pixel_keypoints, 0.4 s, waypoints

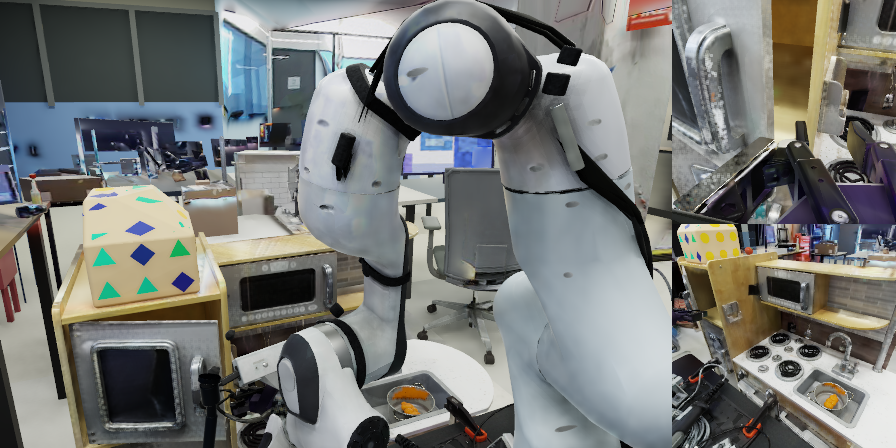R -157 290 816, -57 8 82, 80 -16 58, 36. Camera 787, 0 -96 -26

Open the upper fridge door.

R441622521414665520441656507
